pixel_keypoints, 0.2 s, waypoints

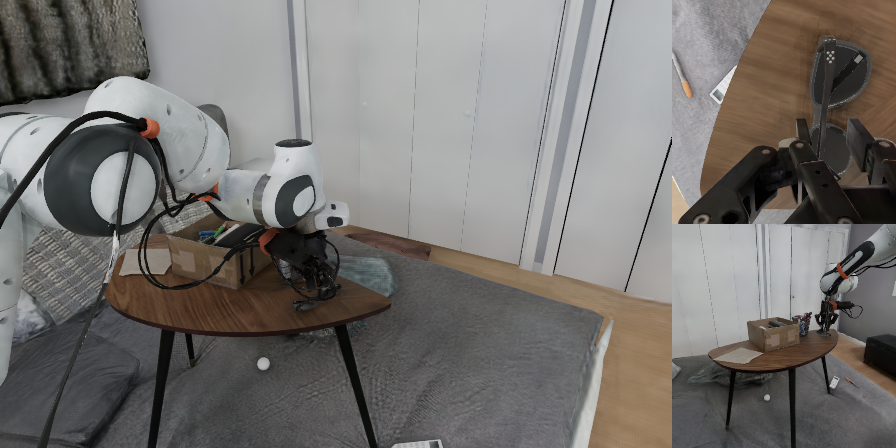R -42 145 1022, 11 86 50, -73 -27 62, 34. Camera 584, -1 -91 -40

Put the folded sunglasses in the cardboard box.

R474541506491616502473600508
